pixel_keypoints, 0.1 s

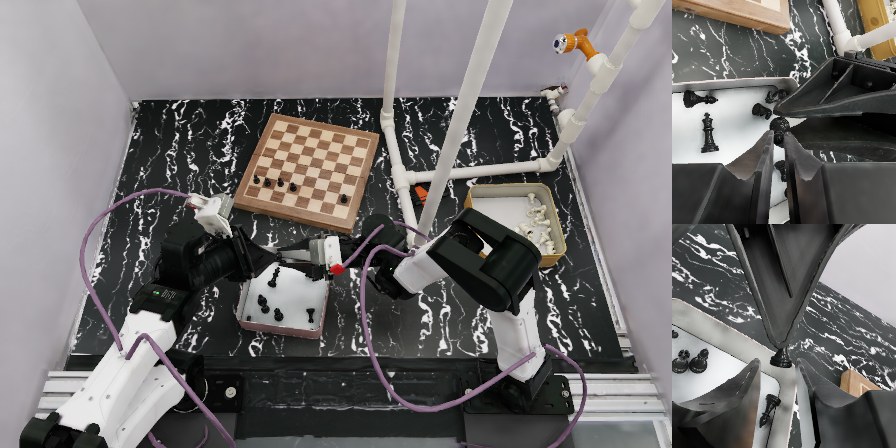R -99 62 937, -100 7 -5, -7 -100 -1, 26. L -130 59 924, 61 -37 70, 74 -4 -67, 8. Camera 969, -1 -51 -86

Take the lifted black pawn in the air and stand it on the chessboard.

R522542488461569489459529490 L383589500436546503428546497
